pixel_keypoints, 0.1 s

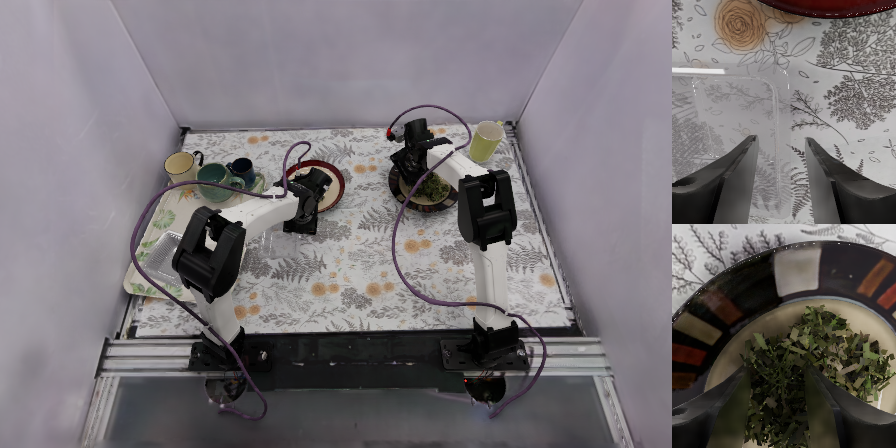R 232 -146 1143, -9 0 100, 85 -52 7, 35. L -103 19 1027, -12 13 98, 99 10 11, 32. Camera 944, -2 -51 -86

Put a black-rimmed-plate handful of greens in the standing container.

R587422500568436501581425500 L463498494473507495451504493
